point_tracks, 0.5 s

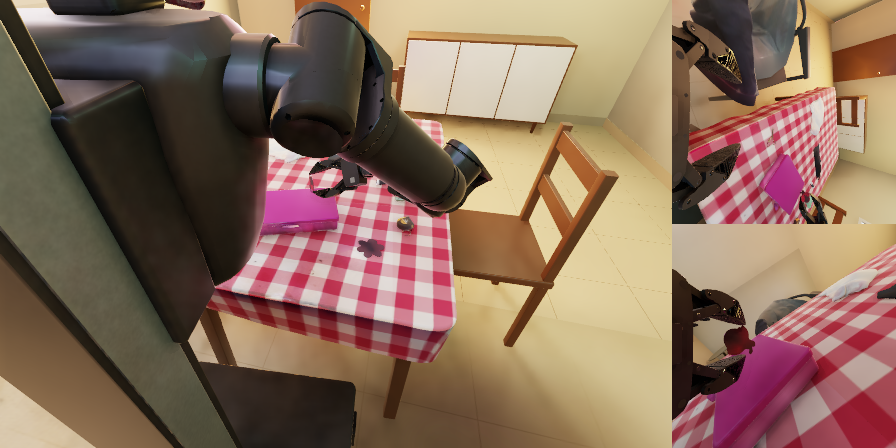R -67 -124 979, -85 15 50, 18 98 1, 49. L -632 -114 824, 45 1 90, 85 30 -43, 92. Camera 631, 0 -78 -63
0: (348.5, 173.5, 0.919)
1: (311.4, 171.2, 0.978)
2: (315.6, 194.0, 0.979)
10: (23.1, 171.3, 0.716)
11: (97.1, 184.4, 0.800)
12: (73.8, 173.8, 0.848)

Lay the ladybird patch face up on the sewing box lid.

0: (348.2, 177.1, 0.918)
1: (315.2, 177.7, 0.995)
2: (311.0, 195.2, 0.960)
